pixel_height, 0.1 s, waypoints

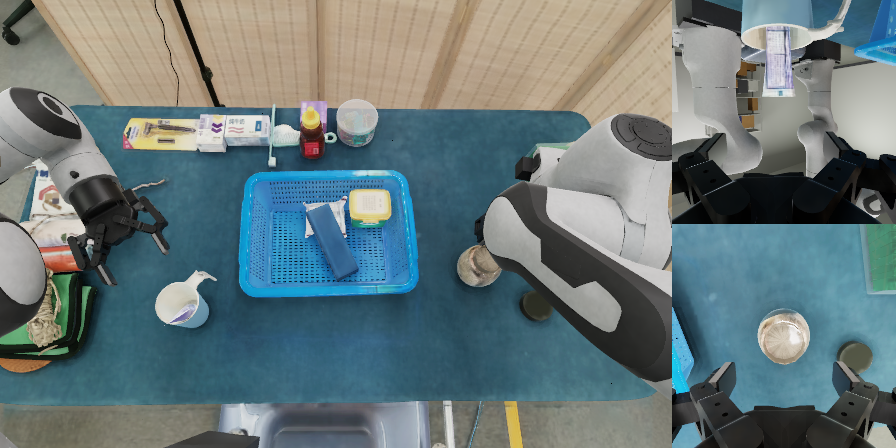R 322 644 234, 0 100 0, 98 0 -19, 85. L -311 617 181, 58 17 -80, 81 0 58, 85. Camera 826, 2 92 39, 100 -2 0

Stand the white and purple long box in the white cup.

done
